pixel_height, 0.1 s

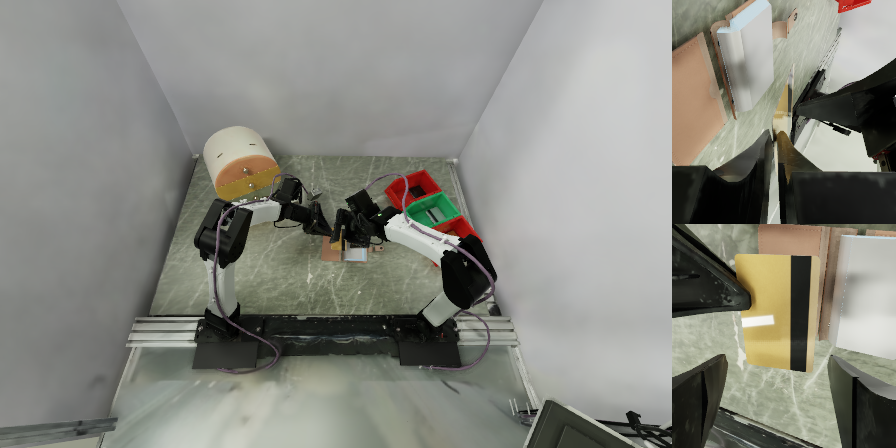R 49 854 455, -39 85 35, 91 42 -2, 72. L 7 871 501, 90 44 -2, 44 -90 0, 2. Camera 956, 3 85 52, 100 -3 0

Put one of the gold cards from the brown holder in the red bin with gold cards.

R341241093500499487499 L330232085500500500498
